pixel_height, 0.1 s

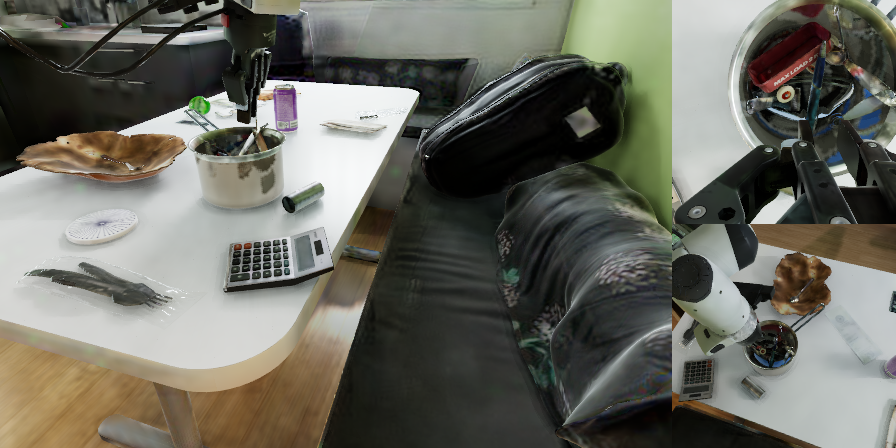R -150 163 655, -18 97 18, 22 -14 97, 25. Camera 323, 0 50 87, 100 0 0

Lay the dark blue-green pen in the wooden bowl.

R257115152500506505500
